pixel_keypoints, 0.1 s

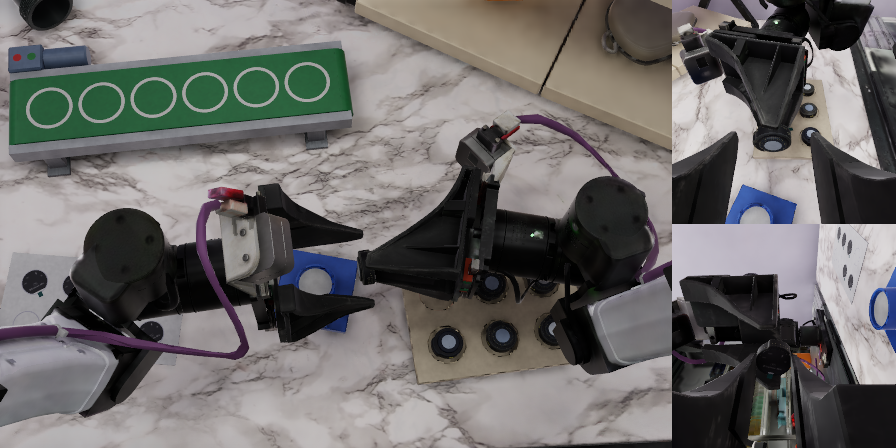R 41 32 761, -98 -16 6, 0 38 92, 28. L 16 37 745, 99 -14 6, 15 93 -35, 55. Camera 853, 1 -35 -94

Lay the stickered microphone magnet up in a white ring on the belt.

R681587500548542507545564494 L382596503527630504511502506
